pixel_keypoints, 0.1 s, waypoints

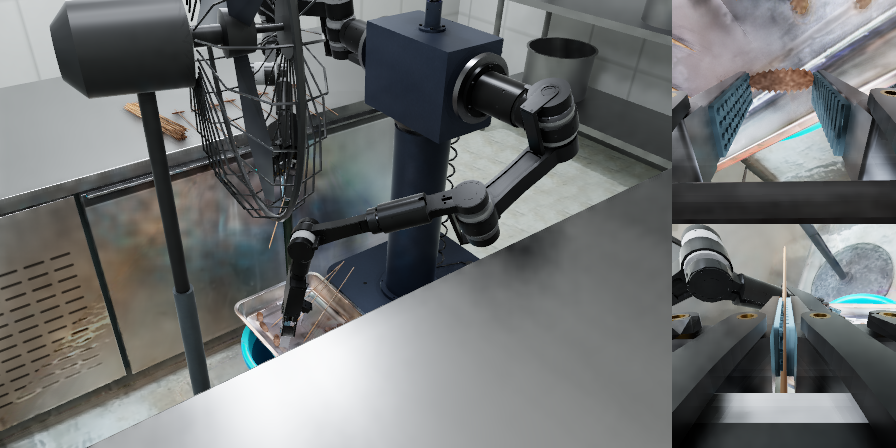R -124 -76 1494, 5 95 -31, -66 26 70, 1. L -136 294 1567, -21 81 55, 6 57 -82, 42. Camera 1522, 0 -83 -56

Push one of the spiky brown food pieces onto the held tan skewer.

R451389499452454502449456498 L454614490449678492447649494
